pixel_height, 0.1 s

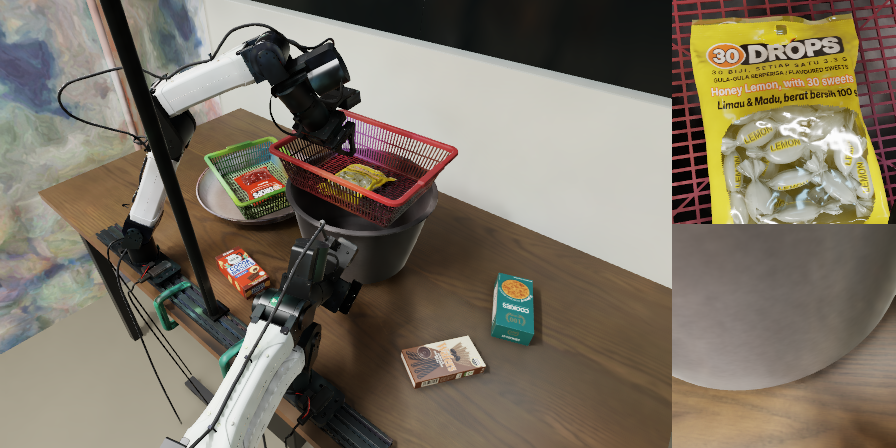R 7 638 607, 34 50 80, 85 20 -49, 89. L 10 436 778, 48 82 31, 68 -12 -72, 70. Camera 759, 1 64 77, 100 -1 0

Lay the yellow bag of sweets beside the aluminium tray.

R336275121 L347163285499500508499
